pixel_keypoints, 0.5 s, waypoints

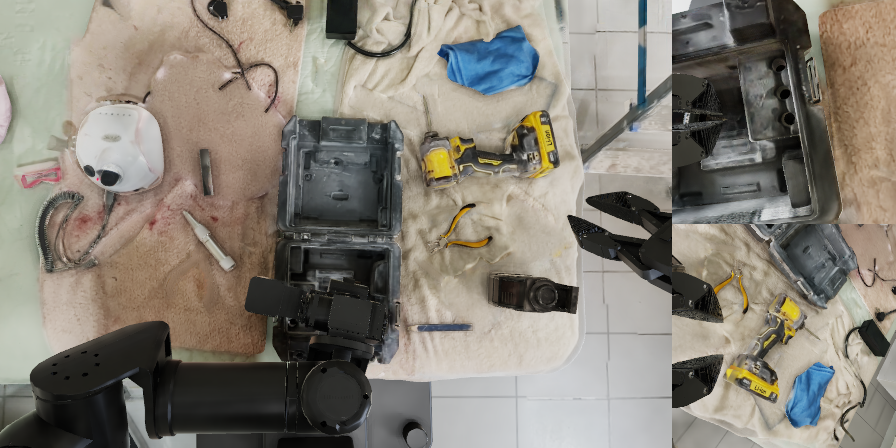R 344 -17 690, -40 -37 84, 76 -64 8, 33. L 5 131 837, -4 7 100, 22 -97 8, 5. Camera 860, 4 -8 -100

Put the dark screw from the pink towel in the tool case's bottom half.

R828533500731501500760461500 L507627504505601504501633503
